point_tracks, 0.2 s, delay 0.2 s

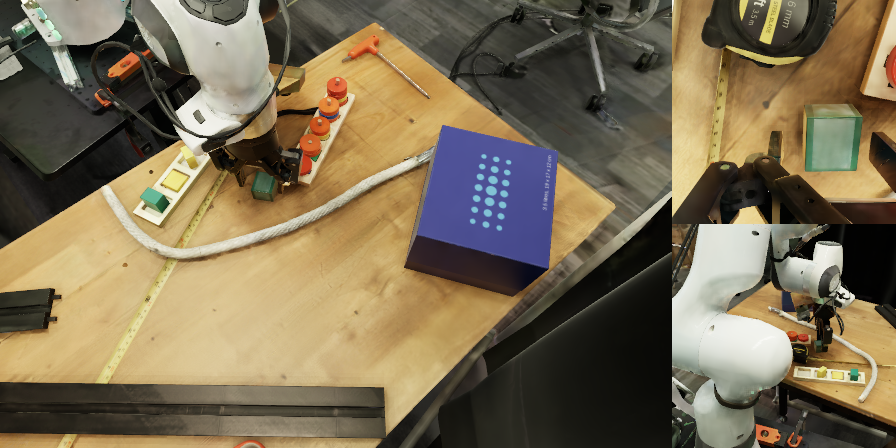R -121 -67 726, -2 44 90, 98 18 -6, 57. Camera 644, 0 -45 -89
0: (250.9, 138.2, 0.619)
1: (239.1, 179.0, 0.729)
2: (285.0, 187.2, 0.724)

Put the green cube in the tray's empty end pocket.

0: (252.5, 138.1, 0.621)
1: (241.5, 179.7, 0.732)
2: (287.4, 187.4, 0.726)
